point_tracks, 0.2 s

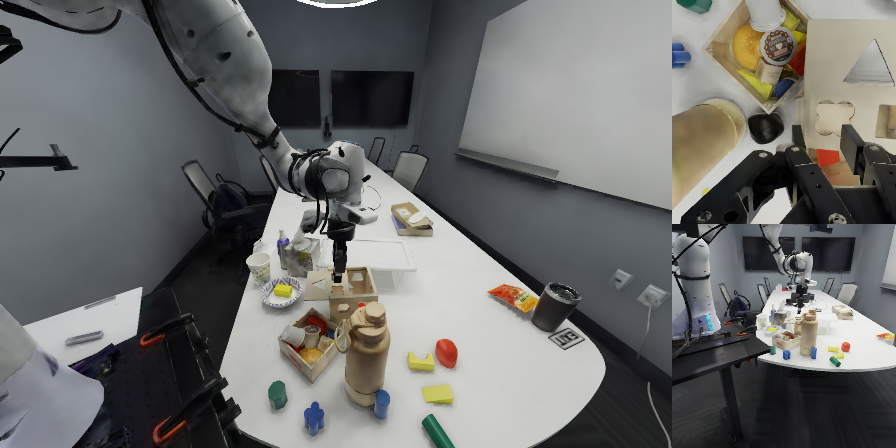R 4 143 593, -8 95 29, -5 -29 96, 35. Camera 597, -1 -89 -45
0: (340.9, 234.8, 0.558)
1: (337.9, 280.5, 0.567)
2: (336.8, 270.2, 0.619)

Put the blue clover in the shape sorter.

0: (322.7, 238.8, 0.528)
1: (321.9, 286.6, 0.539)
2: (322.6, 274.8, 0.592)
